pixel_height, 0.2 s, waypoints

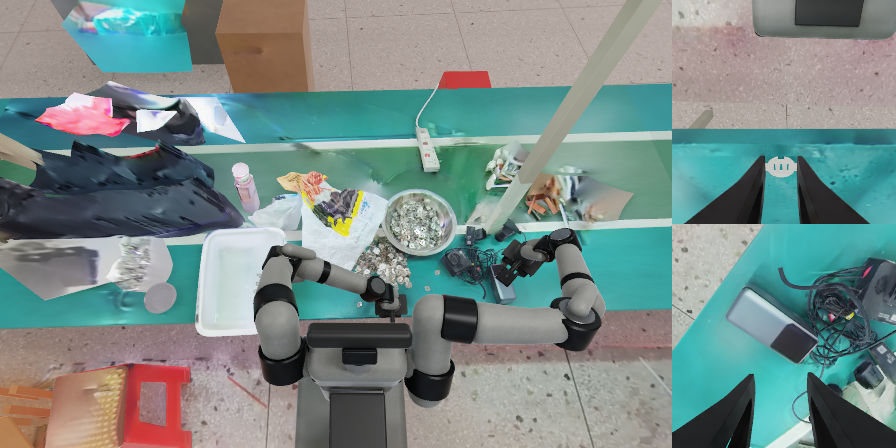R 519 1150 464, 0 100 0, -70 1 72, 33. L 153 1328 381, 2 100 -1, -100 2 -1, 19. Camera 1352, -2 88 48, 100 2 0

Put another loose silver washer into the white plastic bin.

R512269202500500500501 L382305065501498502481
